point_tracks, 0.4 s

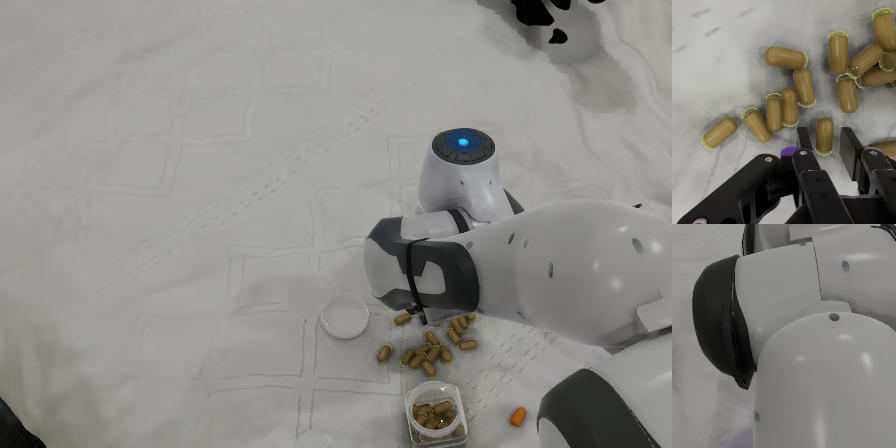R 139 124 1156, 1 62 79, -95 24 -18, 26. Camera 1011, 0 -61 -79
0: (442.6, 262.9, 1.062)
1: (449.4, 307.6, 1.161)
2: (419.2, 316.1, 1.152)

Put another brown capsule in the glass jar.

0: (442.6, 262.4, 1.061)
1: (440.8, 309.5, 1.158)
2: (427.7, 313.2, 1.154)
